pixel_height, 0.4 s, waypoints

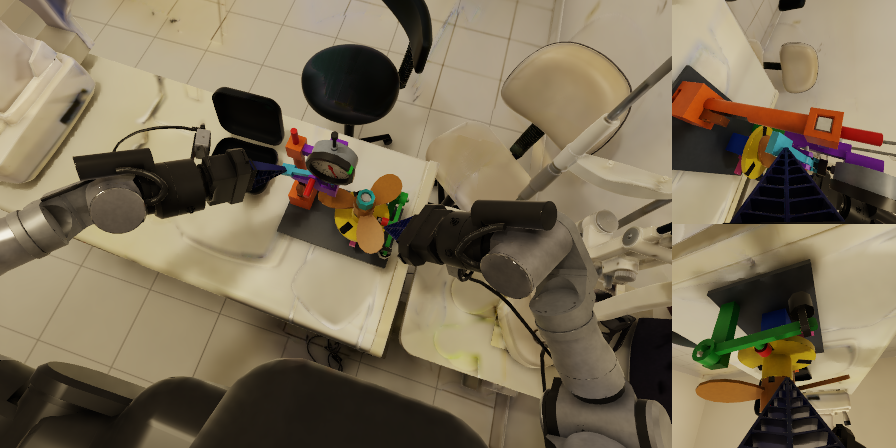R 105 642 214, -46 82 34, -59 0 -81, 0. L -106 584 318, 78 42 46, 36 -91 21, 0. Camera 786, 0 94 33, 100 0 0

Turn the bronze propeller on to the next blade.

R389229143500500500500 L281168206
